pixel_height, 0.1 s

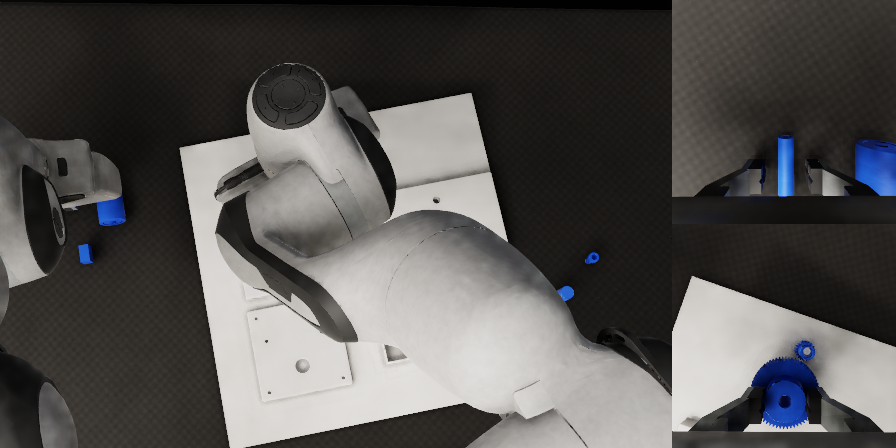R -43 1074 295, 0 100 0, 86 0 50, 33. L -358 1106 266, 0 100 0, 98 -1 19, 35. Camera 1121, 0 98 21, 100 0 0

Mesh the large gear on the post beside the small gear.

R300176046500500500490 L050205014500500500501
